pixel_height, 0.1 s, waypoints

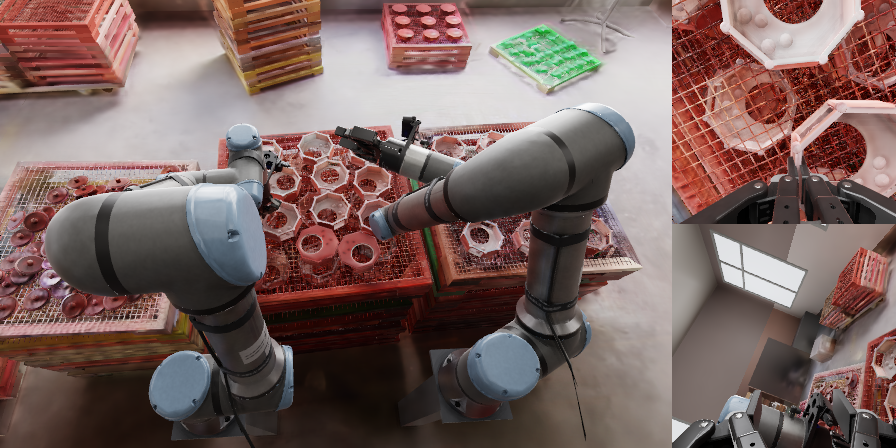R 14 647 658, -90 0 43, 16 92 35, 64. L -211 895 594, -2 100 1, 94 3 -34, 5. Camera 954, 0 85 53, 100 0 0

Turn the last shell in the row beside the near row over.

R341137307500500500501 L264218037499500500495
